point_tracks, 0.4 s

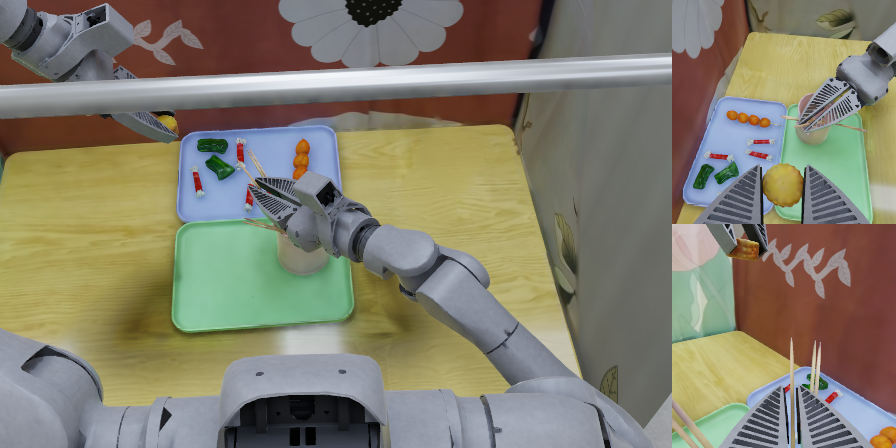R -125 -58 1254, -70 -34 63, 64 -70 33, 10. L -256 -151 1157, 56 39 73, 20 80 -57, 38. Camera 1149, 0 -58 -81
0: (309.2, 212.7, 1.179)
1: (253.0, 194.5, 1.249)
2: (265.4, 181.9, 1.259)
10: (102.4, 81.7, 1.069)
11: (166.6, 137.7, 1.140)
12: (163.7, 109.6, 1.174)

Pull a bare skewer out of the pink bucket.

0: (316.1, 214.2, 1.186)
1: (257.0, 199.3, 1.253)
2: (268.3, 186.7, 1.264)
10: (102.6, 81.6, 1.069)
11: (166.4, 134.7, 1.143)
12: (164.1, 112.3, 1.170)
